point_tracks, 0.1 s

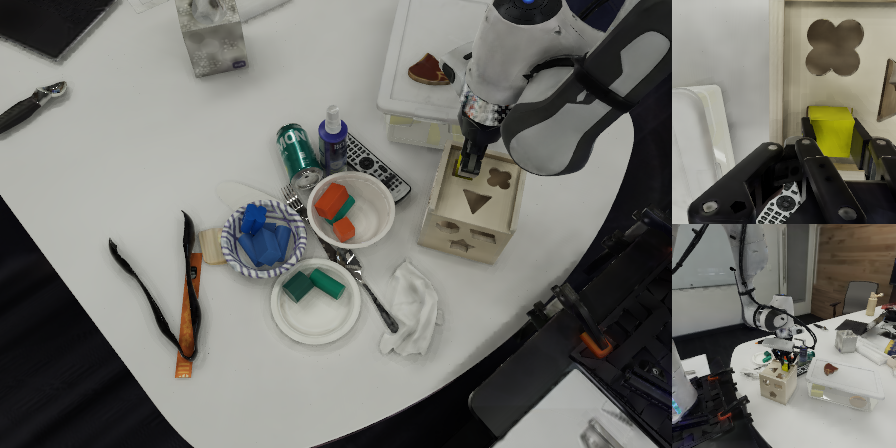R 216 -100 914, 3 41 91, -27 88 -38, 30. Camera 918, 0 -45 -89
0: (482.7, 121.2, 0.805)
1: (470.4, 150.8, 0.924)
2: (464.8, 176.2, 0.905)

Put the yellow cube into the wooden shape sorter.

0: (482.1, 121.9, 0.807)
1: (466.9, 158.4, 0.920)
2: (464.6, 168.6, 0.913)
